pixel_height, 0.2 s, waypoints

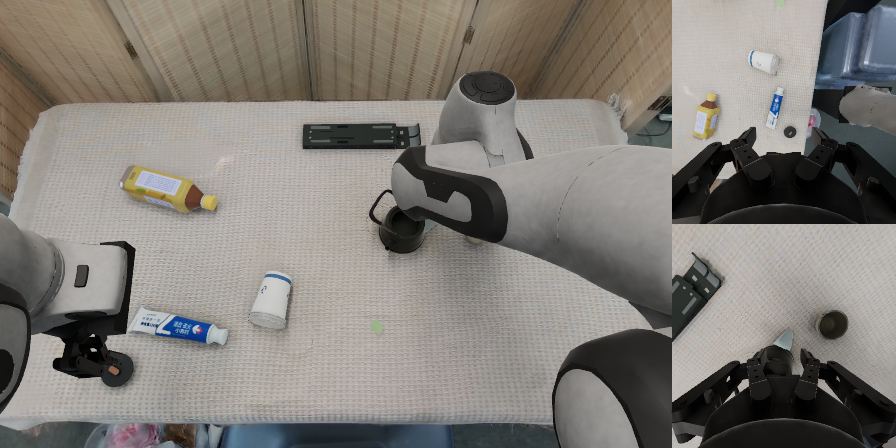R 186 762 369, 0 100 -1, 74 0 -68, 54. L -295 559 99, 0 100 -1, 8 -1 -100, 85. Camera 855, -1 92 39, 100 2 0

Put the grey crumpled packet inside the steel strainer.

R433204061500506500499
